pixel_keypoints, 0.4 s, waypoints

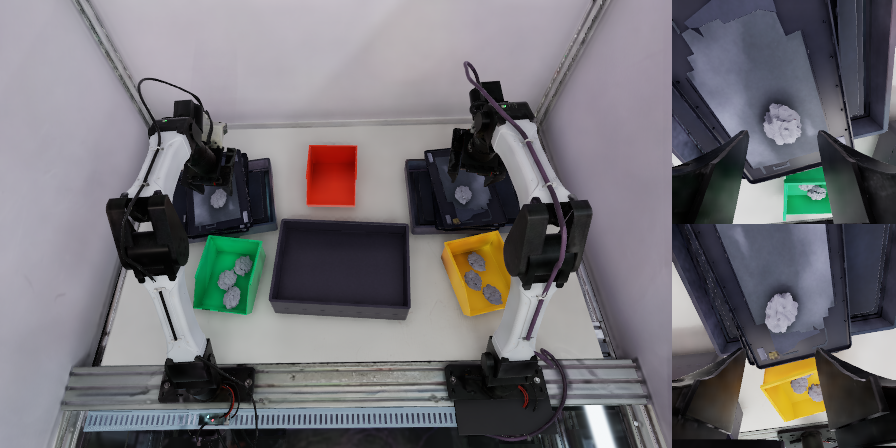R 313 -108 980, 10 18 98, 98 13 -12, 68. L -300 -88 1050, 9 23 97, 99 7 -11, 67. Camera 953, -3 -52 -85

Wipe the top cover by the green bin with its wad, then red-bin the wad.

R646406500616428500651434500 L366429524398456522368453519
